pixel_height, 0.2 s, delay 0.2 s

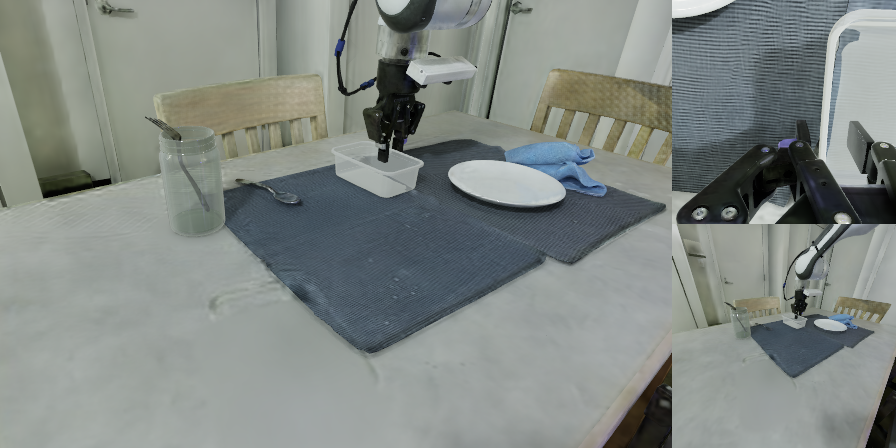R 112 275 794, -1 100 0, -76 -1 -65, 34. Camera 321, 2 47 88, 100 -4 0

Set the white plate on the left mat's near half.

R394137079500500498501
